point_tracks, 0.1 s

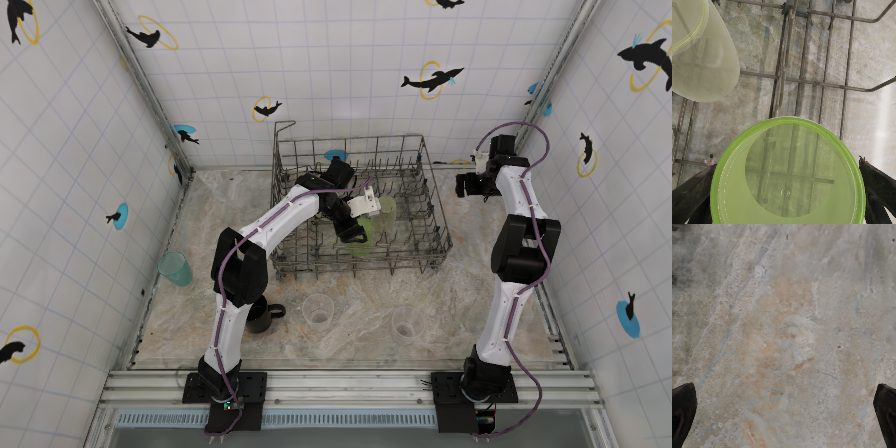R 418 -105 1086, 0 11 99, 100 -4 0, 96. L 66 14 984, 55 42 73, 19 78 -59, 70. Camera 971, -2 -57 -82
0: (490.1, 180.4, 0.967)
1: (454.3, 190.3, 1.086)
2: (492.1, 188.7, 1.086)
10: (336.3, 209.6, 0.897)
11: (363.9, 242.2, 0.957)
12: (356.4, 216.4, 1.011)

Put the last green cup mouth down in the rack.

0: (490.1, 180.4, 0.967)
1: (454.2, 190.3, 1.086)
2: (492.1, 188.7, 1.086)
10: (334.7, 205.9, 0.882)
11: (364.5, 235.9, 0.946)
12: (357.4, 210.4, 0.993)
